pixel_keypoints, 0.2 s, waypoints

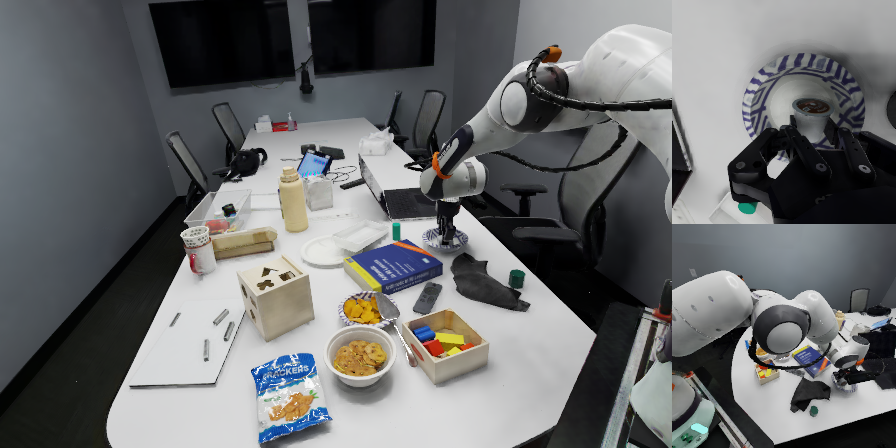R 364 54 1204, 6 84 53, 0 54 -84, 42. Camera 618, -9 -90 -42

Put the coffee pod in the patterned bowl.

R611478505605520493607526521
